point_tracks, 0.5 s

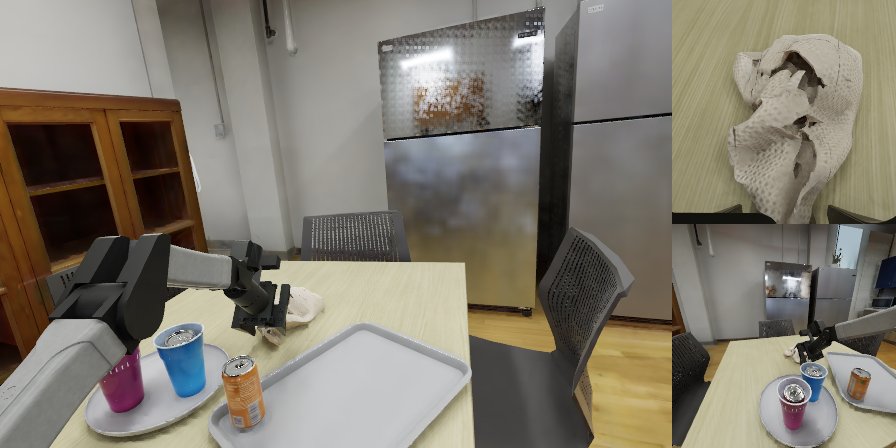R -159 255 833, 20 51 84, 98 -6 -20, 74. Camera 453, -11 -97 -23
0: (247.5, 317.7, 0.733)
1: (249.7, 332.3, 0.843)
2: (287.4, 332.5, 0.824)

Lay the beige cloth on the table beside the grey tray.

0: (230.8, 269.7, 0.677)
1: (236.1, 289.3, 0.790)
2: (275.9, 288.4, 0.771)
